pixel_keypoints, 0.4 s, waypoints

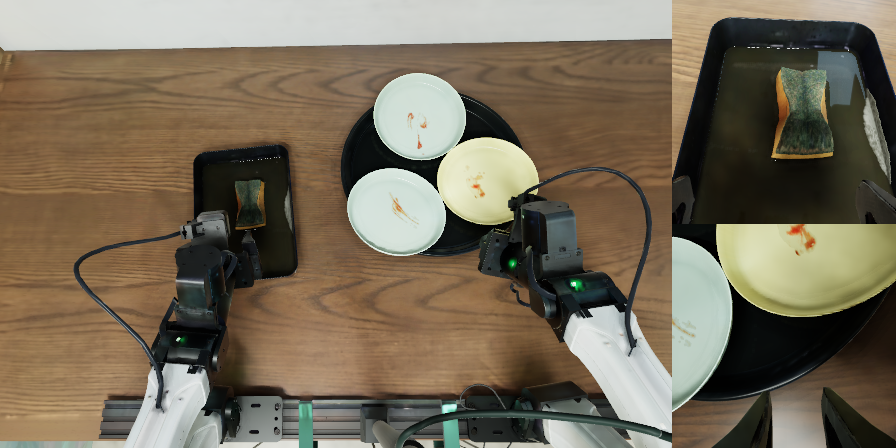R 262 33 799, -11 -22 97, 97 19 15, 25. L -185 27 803, -4 -58 82, 99 -10 -3, 75. Camera 866, -2 -34 -94

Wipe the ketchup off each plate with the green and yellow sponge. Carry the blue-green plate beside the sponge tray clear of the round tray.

R684501512631498510651509512 L384560500422497510369507508
